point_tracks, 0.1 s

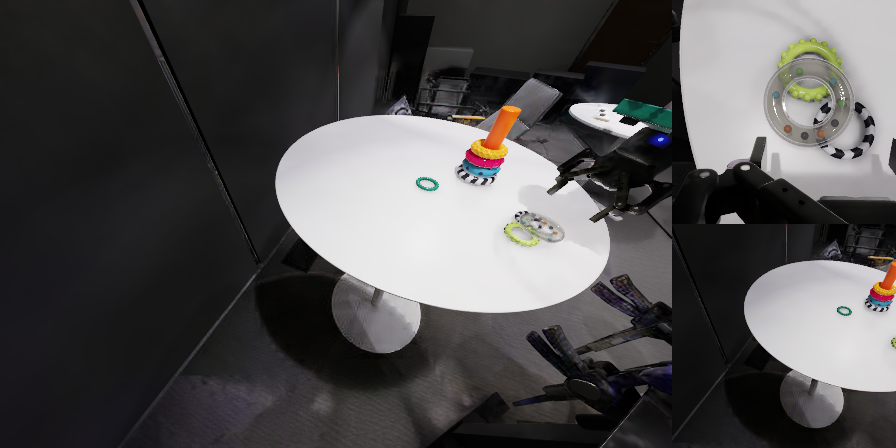R 500 -37 455, -50 69 52, -25 -69 68, 88. Camera 364, 1 -69 -73
0: (637.5, 159.7, 0.392)
1: (595.1, 224.4, 0.419)
2: (545.0, 192.1, 0.492)

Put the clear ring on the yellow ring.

0: (637.8, 163.2, 0.388)
1: (594.0, 228.1, 0.416)
2: (544.3, 194.7, 0.488)
